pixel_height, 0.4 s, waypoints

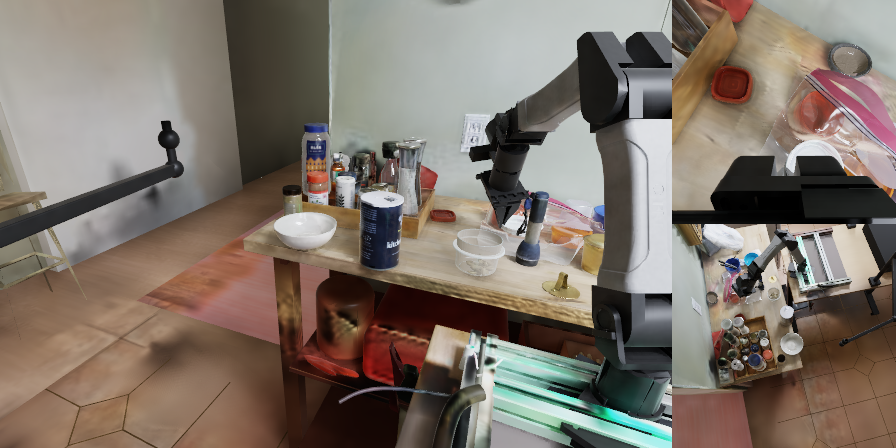R 384 320 772, 13 88 46, 99 -15 1, 2. Camera 363, 0 38 92, 100 0 0

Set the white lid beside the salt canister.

R462180158498471500498
